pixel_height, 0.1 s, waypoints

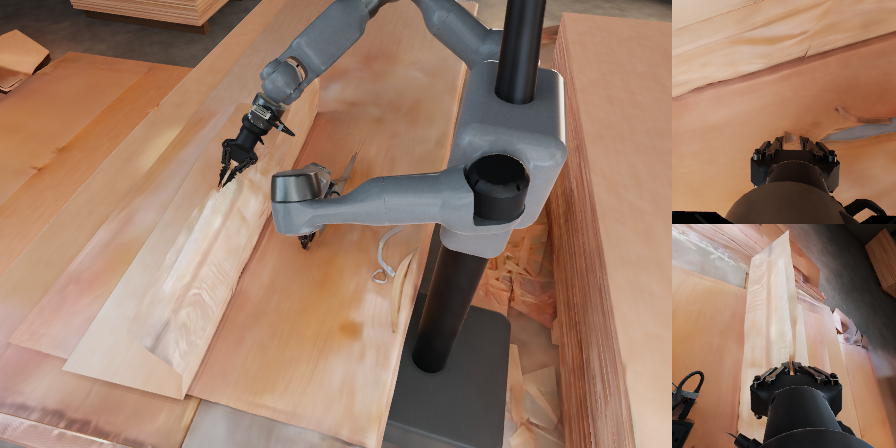R -291 789 839, -54 79 -30, -84 -50 21, 9. L -90 1088 891, -15 98 9, 50 -1 87, 34. Camera 1106, 0 75 67, 100 0 0

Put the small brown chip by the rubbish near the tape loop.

R222185316500500500491 L307245012500500500500
